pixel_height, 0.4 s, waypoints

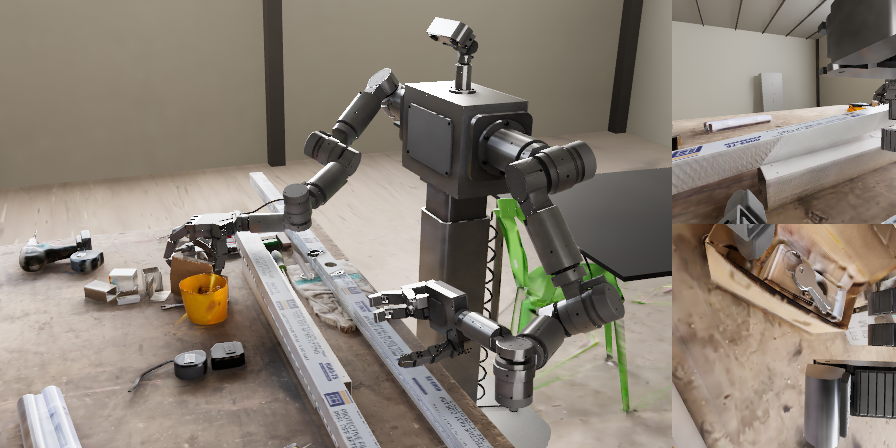R -354 784 1843, -17 95 -27, 81 -2 -58, 103, tips -59 -38 150, -92 -155 147, -69 -175 144, -6 -90 64. L 115 731 1373, -88 36 -32, -44 -32 84, 129, tips -62 47 146, -94 191 126, -74 219 119, -11 105 32. Camera 861, 0 34 94, 100 0 0

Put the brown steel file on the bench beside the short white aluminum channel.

R203254103501500500502t500500500i500500500m500499500 L393332130500500500501t500500500i500500500
